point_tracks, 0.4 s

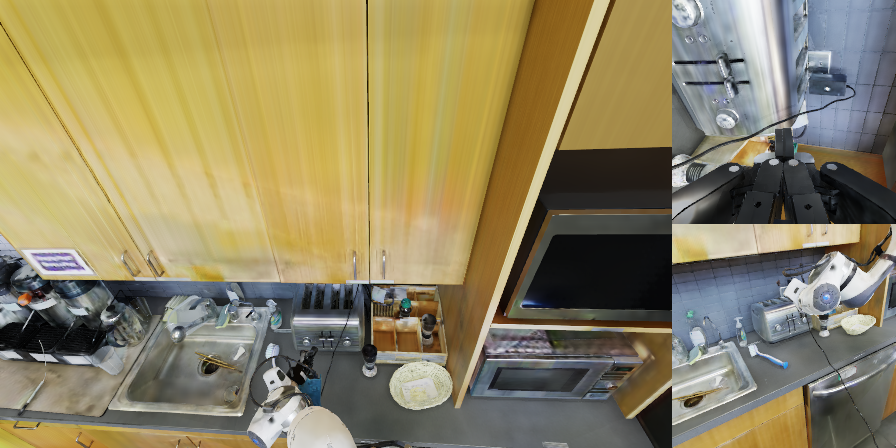R -78 447 1132, 38 -36 85, 4 -91 -40, 0. Camera 1286, -7 -79 -61
0: (297.6, 376.3, 1.030)
1: (314.0, 352.4, 1.136)
2: (314.1, 348.2, 1.128)

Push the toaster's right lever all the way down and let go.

0: (297.4, 375.9, 1.031)
1: (313.8, 356.2, 1.145)
2: (313.9, 343.4, 1.120)
